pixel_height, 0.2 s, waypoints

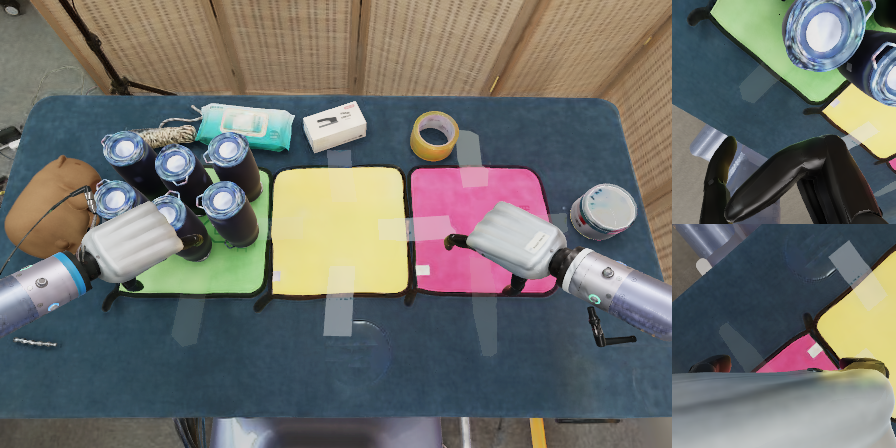R 219 636 170, -16 97 -19, -76 0 65, 94, tips -11 77 136, -19 155 142, -27 81 91, -40 84 74, -56 80 64. L -259 640 179, 15 98 -16, 76 -1 65, 93, tips 22 73 138, 32 152 143, 34 79 85, 49 83 74, 61 81 59. Camera 865, 0 94 35, 100 0 0

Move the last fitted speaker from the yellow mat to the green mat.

R480267229500501501506t500501499i500500500 L155276225499500500508
